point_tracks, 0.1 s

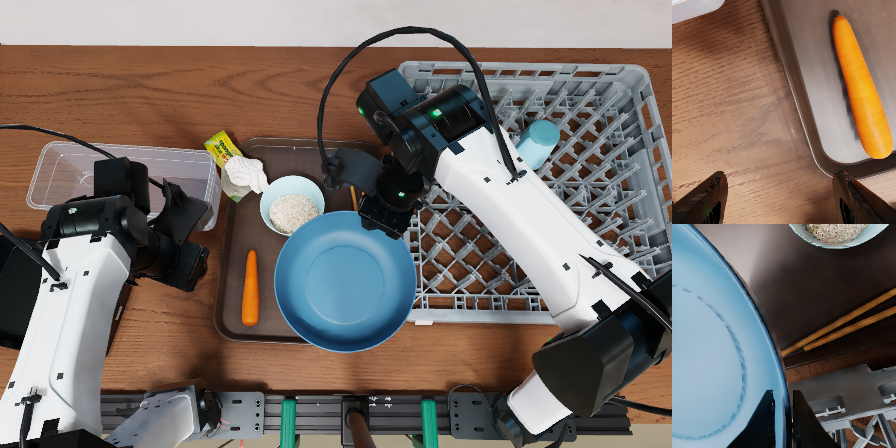R 52 -5 636, -29 41 86, 38 -78 50, 7. L -235 67 680, 9 26 96, 94 31 -17, 51. Camera 792, 0 -33 -94
0: (405.6, 180.3, 0.533)
1: (367.9, 228.1, 0.630)
2: (374.1, 213.8, 0.643)
10: (148.8, 251.7, 0.565)
11: (207.4, 273.7, 0.674)
12: (168.2, 259.3, 0.686)

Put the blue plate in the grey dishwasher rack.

0: (475.3, 203.6, 0.509)
1: (421.1, 243.0, 0.608)
2: (426.2, 232.6, 0.618)
10: (210.6, 256.4, 0.583)
11: (250.9, 274.8, 0.697)
12: (210.3, 273.7, 0.697)
